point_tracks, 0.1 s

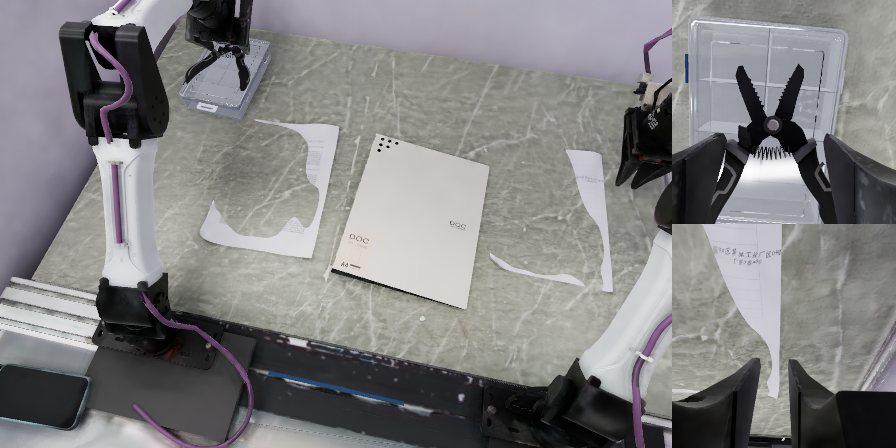R 514 -81 767, 0 42 91, 98 19 -9, 23. L -223 -371 900, 11 -15 98, 99 15 -8, 74. Camera 717, 0 -47 -88
0: (675.6, 136.6, 0.659)
1: (614.8, 175.5, 0.769)
2: (640.4, 180.0, 0.765)
10: (205.0, 27.1, 0.782)
11: (250.4, 47.0, 0.896)
12: (206.3, 41.7, 0.904)

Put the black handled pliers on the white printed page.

0: (675.5, 136.6, 0.659)
1: (614.7, 175.5, 0.770)
2: (640.4, 180.0, 0.765)
10: (205.0, 23.2, 0.779)
11: (241.3, 40.8, 0.895)
12: (216.1, 37.8, 0.899)
